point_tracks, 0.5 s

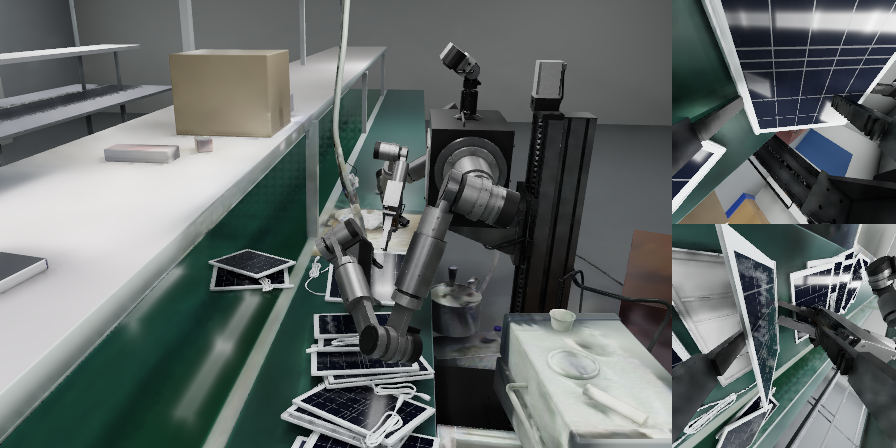R 131 70 1569, -23 89 -39, -9 -41 -91, 67. L 114 161 1528, 45 35 82, 7 -93 36, 92. Camera 728, 0 -94 -34
0: (392.0, 210.8, 1.615)
1: (383.8, 255.1, 1.609)
2: (383.3, 243.3, 1.530)
10: (359.6, 271.6, 1.429)
11: (379.4, 264.1, 1.548)
12: (377.5, 304.7, 1.508)

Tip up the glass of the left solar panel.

0: (392.0, 210.8, 1.615)
1: (383.8, 255.1, 1.608)
2: (383.4, 243.3, 1.530)
10: (351.5, 238.9, 1.455)
11: (369.5, 249.8, 1.572)
12: (365.7, 283.4, 1.500)
